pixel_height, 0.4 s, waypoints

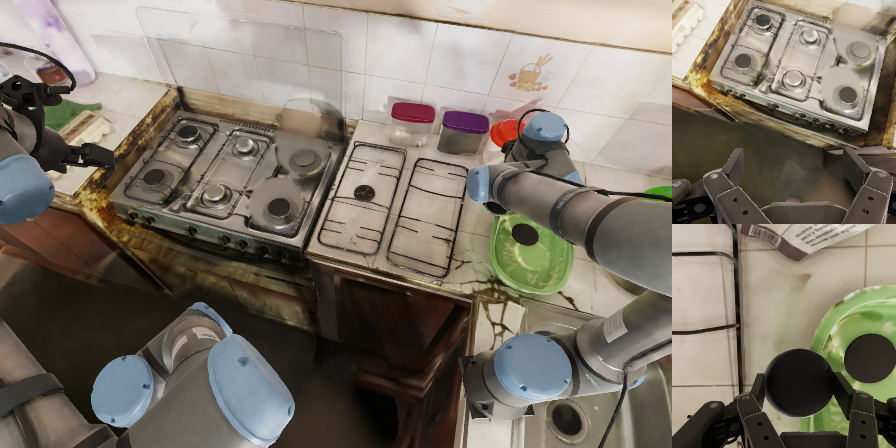R 441 851 622, 2 100 7, 95 0 -31, 64. L -489 521 482, -3 88 48, 100 1 5, 88. Camera 956, -2 83 55, 100 2 0

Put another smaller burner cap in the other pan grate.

R432202074499492500489
